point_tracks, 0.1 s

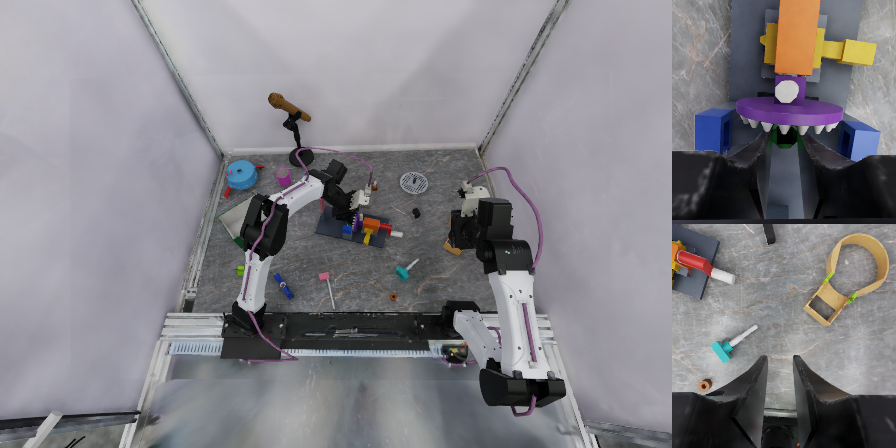R 334 26 813, -2 -27 96, 100 -8 0, 23. L 56 -22 1057, 66 46 59, -17 86 -47, 20. Camera 971, -5 -50 -87
0: (476.3, 248.3, 0.698)
1: (447.8, 233.8, 0.813)
2: (463.1, 232.5, 0.813)
10: (329.0, 201.2, 0.985)
11: (350.5, 222.6, 1.047)
12: (352.1, 213.2, 1.066)

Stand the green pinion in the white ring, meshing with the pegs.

0: (476.3, 248.5, 0.698)
1: (447.8, 233.9, 0.813)
2: (463.1, 232.6, 0.813)
10: (328.3, 201.1, 0.986)
11: (350.5, 220.2, 1.051)
12: (351.3, 215.5, 1.061)
